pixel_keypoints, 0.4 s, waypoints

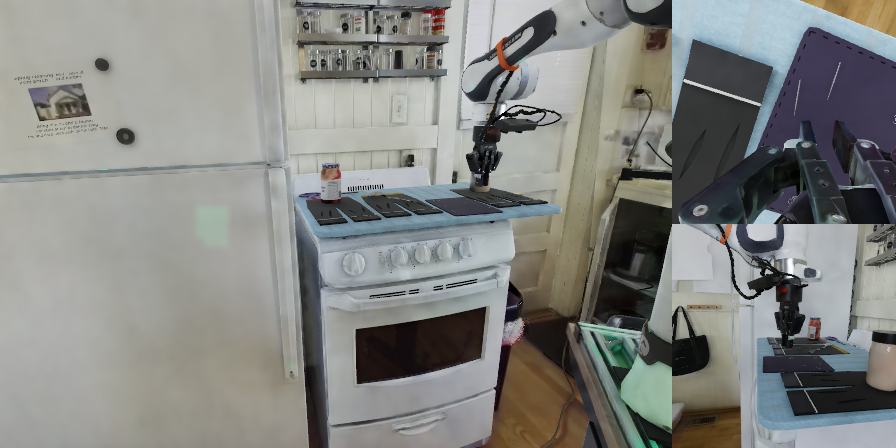R 430 -124 1023, 1 96 28, -85 15 -50, 20. Camera 311, -4 -96 -28

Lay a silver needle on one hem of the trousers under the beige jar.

R651413519652472514644474522
